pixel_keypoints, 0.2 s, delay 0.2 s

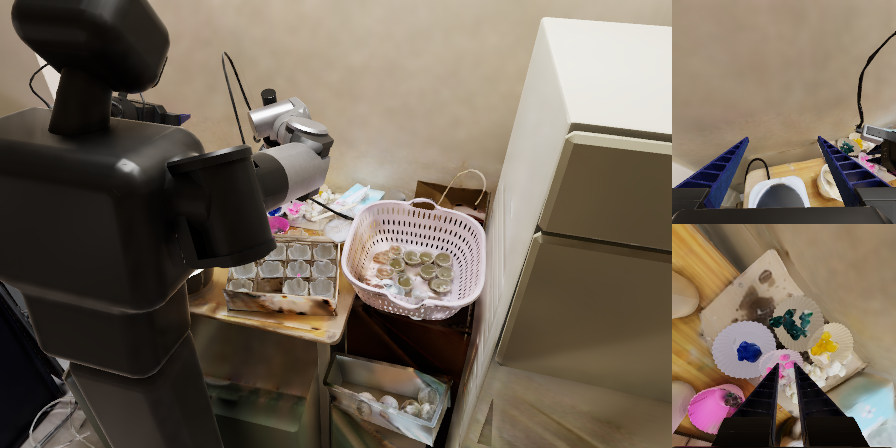R -114 -73 1372, 1 56 83, 82 -48 31, 24. L -421 -285 1282, 41 -30 86, 91 24 -35, 103. Camera 840, 0 -78 -62

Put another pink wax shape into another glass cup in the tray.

R455420503451469503466456504 L301342500355340501319328499
